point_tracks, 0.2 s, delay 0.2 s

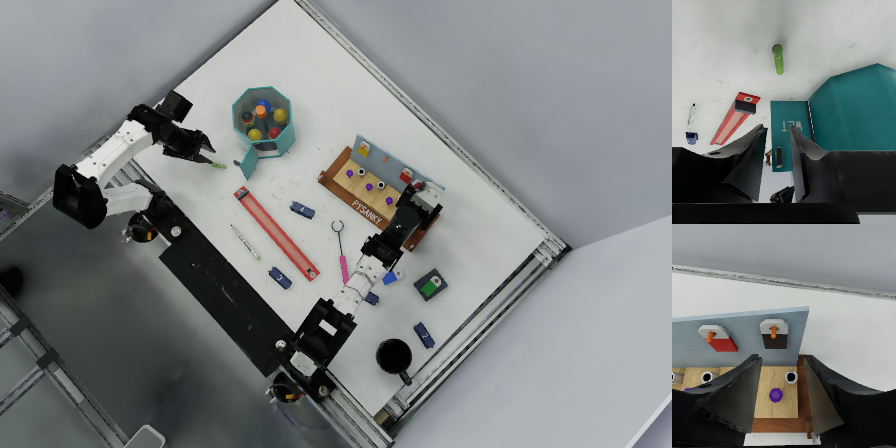R 232 -65 1361, 58 -63 51, 78 61 -14, 44. L -358 -191 1457, 23 21 95, 29 -95 14, 27. Camera 1487, 0 -22 -98
0: (401.1, 228.6, 1.300)
1: (415.2, 191.9, 1.366)
2: (434.8, 206.6, 1.357)
10: (185.9, 140.0, 1.344)
11: (210.3, 147.7, 1.461)
12: (204.9, 163.5, 1.454)

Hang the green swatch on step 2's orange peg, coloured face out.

0: (409.6, 249.0, 1.284)
1: (415.7, 222.4, 1.384)
2: (434.4, 238.0, 1.377)
10: (186.8, 134.9, 1.350)
11: (206.6, 145.1, 1.470)
12: (202.0, 160.4, 1.459)
